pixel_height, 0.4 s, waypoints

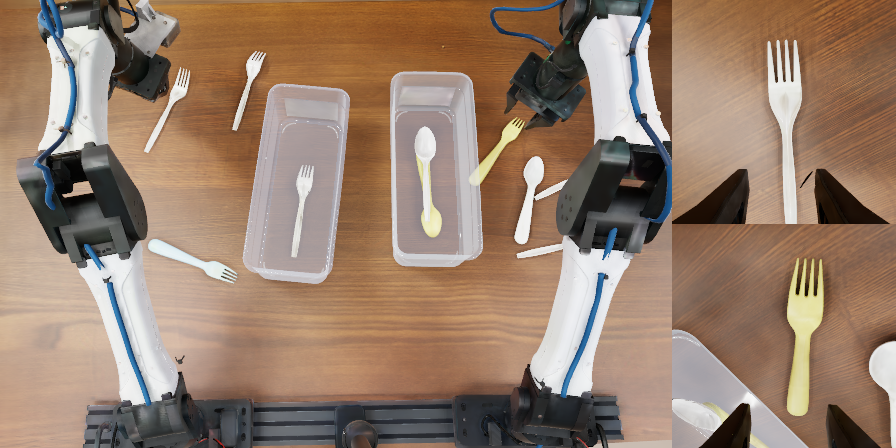R 299 815 448, -19 98 -3, 79 13 -60, 37. L -298 824 508, 8 96 26, 92 3 -40, 34. Camera 908, 0 95 31, 100 0 0

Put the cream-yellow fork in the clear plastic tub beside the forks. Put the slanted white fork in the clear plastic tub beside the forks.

R505139032480500496501 L164104033493496499501
